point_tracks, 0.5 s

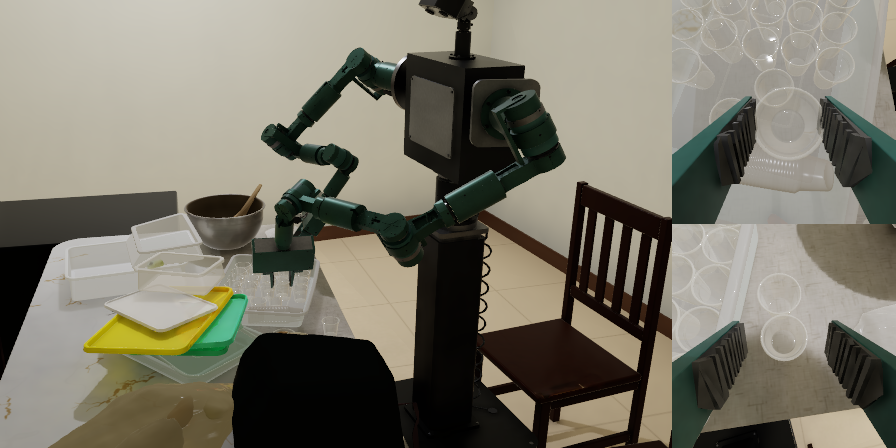R -124 61 2195, -56 79 24, -8 -34 94, 55. L -141 147 1901, -9 60 79, 99 -6 15, 41. Camera 888, 0 -94 -34
0: (316.8, 212.5, 2.166)
1: (295.0, 249.3, 2.160)
2: (294.2, 240.1, 2.230)
10: (282.9, 254.5, 1.806)
11: (293.2, 280.0, 1.906)
12: (269.6, 281.7, 1.896)

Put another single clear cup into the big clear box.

0: (316.8, 213.1, 2.167)
1: (295.0, 249.9, 2.161)
2: (294.2, 240.7, 2.231)
10: (282.6, 255.4, 1.808)
11: (292.6, 280.9, 1.908)
12: (269.8, 282.5, 1.899)
